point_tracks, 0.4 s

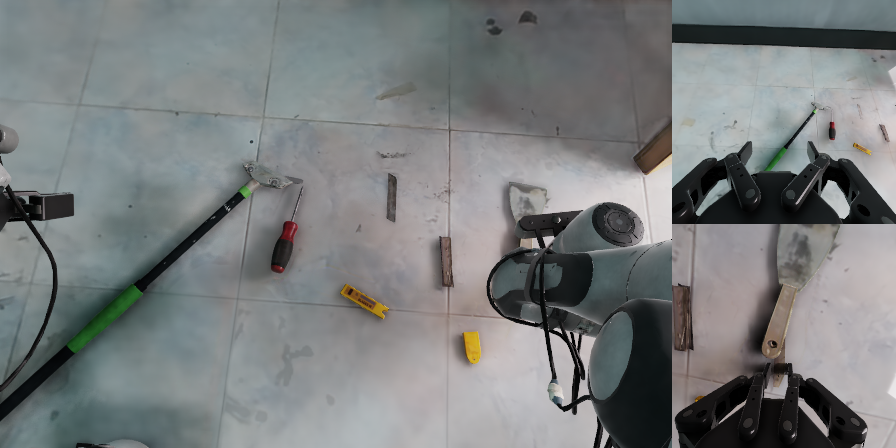R 371 126 1107, 0 35 93, 99 -10 4, 31. L -386 -31 763, 5 -12 99, 100 4 -5, 89. Camera 1090, 0 -36 -93
0: (557.3, 273.6, 0.995)
1: (521.5, 292.9, 1.106)
2: (548.4, 290.0, 1.108)
10: (-26.3, 208.6, 0.644)
11: (76.7, 201.4, 0.760)
12: (-6.1, 198.3, 0.765)

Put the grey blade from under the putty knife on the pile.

0: (556.9, 274.5, 0.996)
1: (524.8, 293.3, 1.108)
2: (544.4, 291.1, 1.109)
10: (19.3, 207.4, 0.665)
11: (95.2, 207.3, 0.785)
12: (42.4, 209.9, 0.786)
